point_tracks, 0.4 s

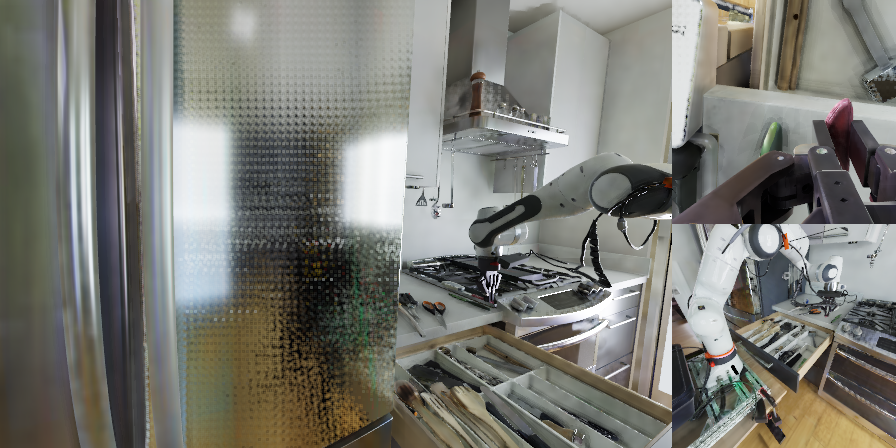R 584 283 1030, 5 99 10, -85 10 -51, 17. Camera 429, 3 -100 -9
0: (488.7, 267.3, 1.018)
1: (491.3, 296.8, 1.040)
2: (485.9, 299.1, 1.020)

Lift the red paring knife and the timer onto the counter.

0: (479.8, 273.4, 1.049)
1: (481.9, 302.6, 1.064)
2: (478.9, 303.8, 1.054)
